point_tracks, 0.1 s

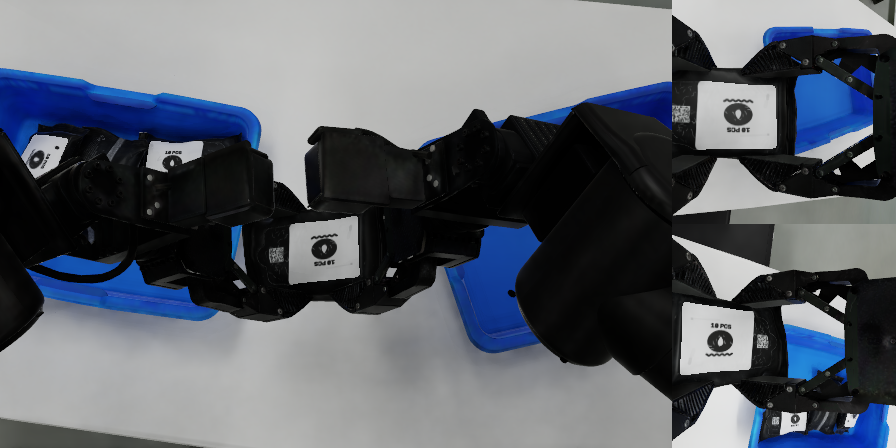R 4 26 734, -50 27 82, -5 -96 28, 69. L -32 30 747, 63 18 75, 6 96 -28, 70. Camera 919, 0 -29 -96
0: (420.7, 215.4, 0.635)
1: (343.8, 303.6, 0.721)
2: (338.3, 205.3, 0.746)
10: (198.4, 234.4, 0.657)
11: (302.2, 306.7, 0.735)
12: (297.7, 209.4, 0.760)

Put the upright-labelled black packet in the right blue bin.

0: (420.6, 216.6, 0.635)
1: (342.6, 287.1, 0.725)
2: (339.4, 221.3, 0.742)
10: (200.9, 235.1, 0.656)
11: (304.5, 291.3, 0.737)
12: (301.7, 225.9, 0.754)
